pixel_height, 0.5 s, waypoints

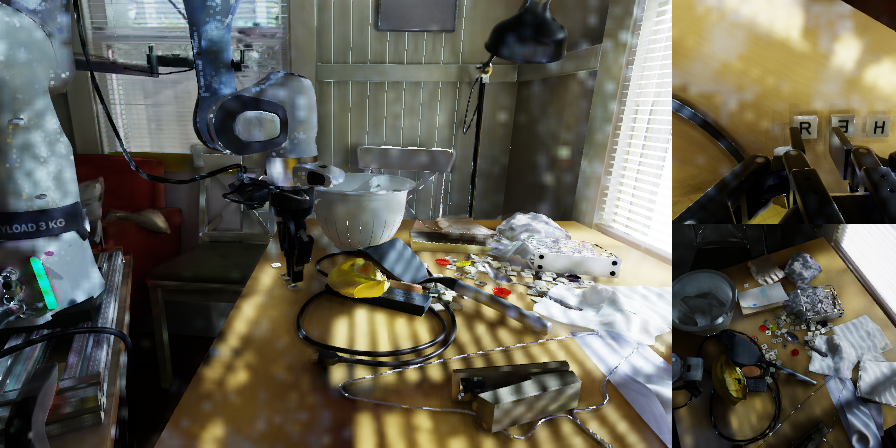R -74 287 695, 0 100 1, -42 -1 91, 26. Camera 315, 0 27 96, 100 -1 0

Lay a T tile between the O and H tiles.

R348231109499483500501
